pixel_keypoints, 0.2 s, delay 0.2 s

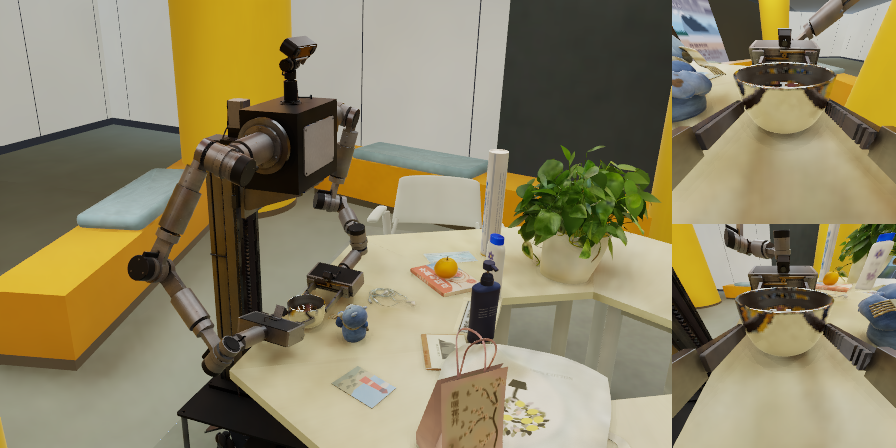R -108 263 1745, 48 -10 87, 87 16 -46, 83. L -65 238 1820, -47 49 -73, -88 -16 45, 86. Base. Camera 887, 0 -94 -34

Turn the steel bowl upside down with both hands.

R438650498448628497477640499 L497582499465610497493621500 B500500500
